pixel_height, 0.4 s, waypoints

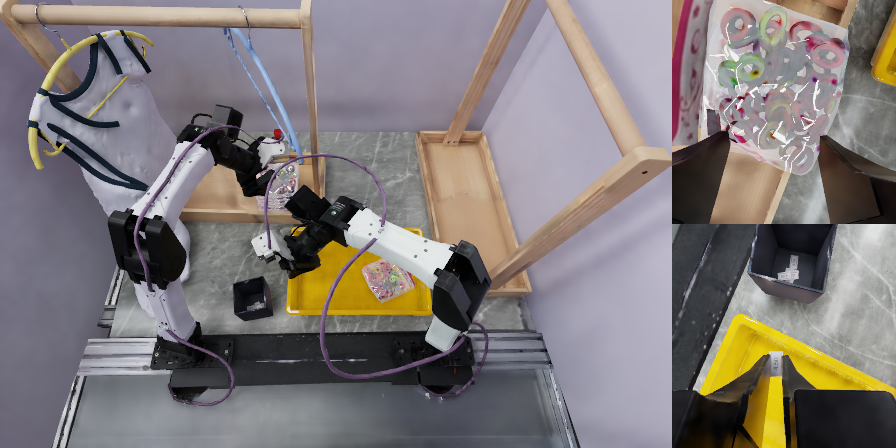R -98 770 281, -64 68 -35, -44 4 90, 10. L -188 762 543, 55 80 24, 29 9 -95, 71. Camera 936, 1 88 47, 100 -1 0

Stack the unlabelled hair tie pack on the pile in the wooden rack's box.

R246286178509491489490 L260178139487501502489
